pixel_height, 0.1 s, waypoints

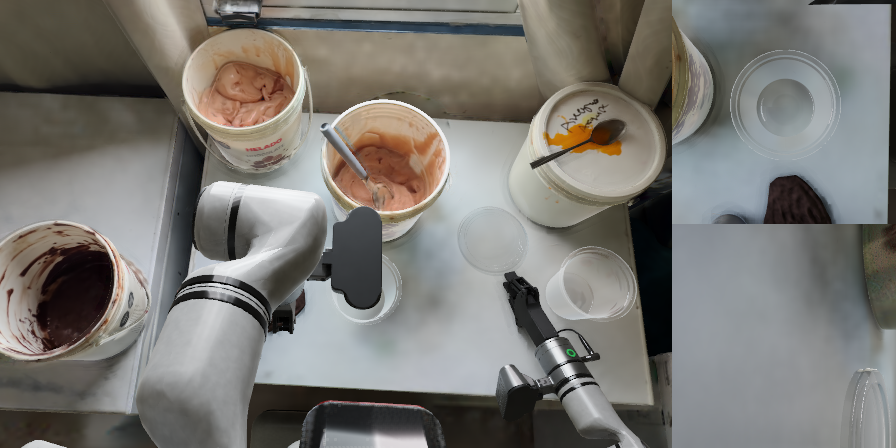R 305 889 193, -20 50 84, -11 -87 49, 16. L -61 676 119, 0 100 0, -3 0 -100, 33. Camera 907, 0 95 32, 100 0 0

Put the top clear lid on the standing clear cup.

R511283016499500500499 L289304231500500500499
